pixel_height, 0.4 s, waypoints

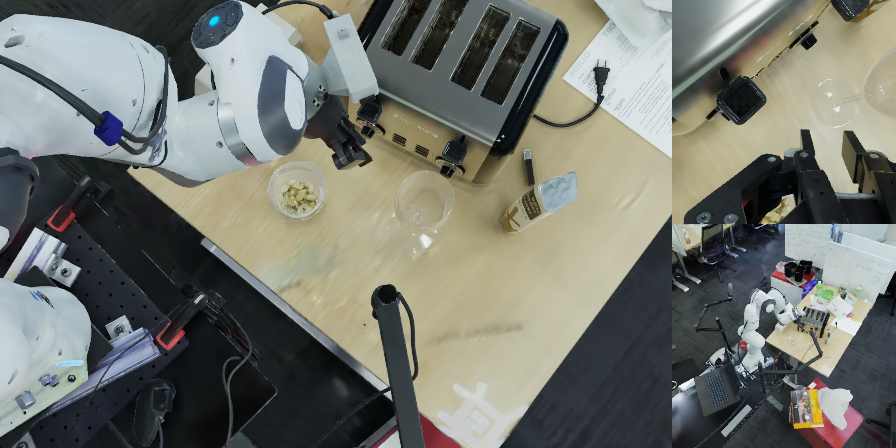R 34 1139 364, 48 86 -15, 28 -31 -91, 27. Camera 1312, 0 98 22, 100 0 0

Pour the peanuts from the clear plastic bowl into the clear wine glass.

R326152151497494521501
